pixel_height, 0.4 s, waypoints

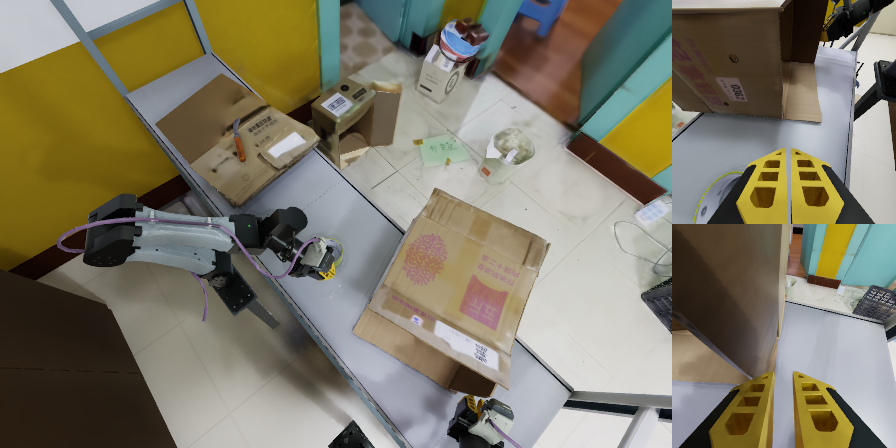R 310 821 -41, 38 52 77, 89 1 -45, 13. L -15 785 243, 78 51 -36, -42 -1 -91, 0. Camera 914, 0 90 44, 100 0 0

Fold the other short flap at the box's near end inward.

R464391088506500499499 L330274129
